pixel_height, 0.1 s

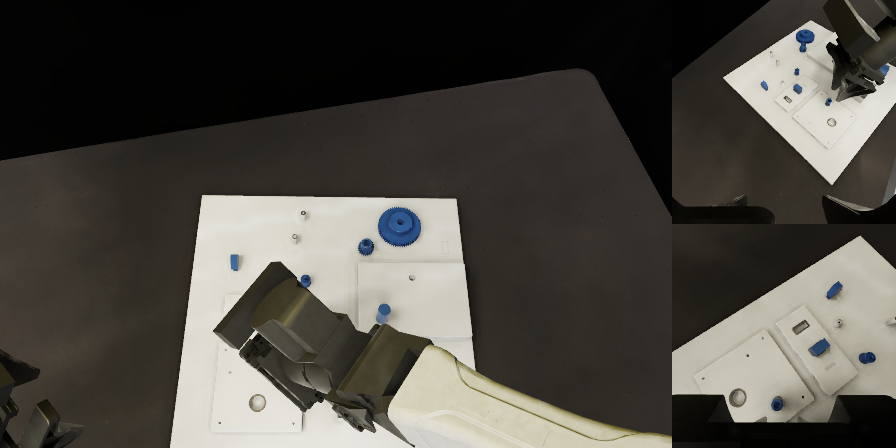R -28 691 156, -46 83 32, 58 1 81, 30. L -264 575 95, 51 69 52, 72 0 -70, 74. Camera 744, 2 89 46, 100 -3 0

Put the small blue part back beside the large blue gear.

R290368058503497501501 L049406170500500500500
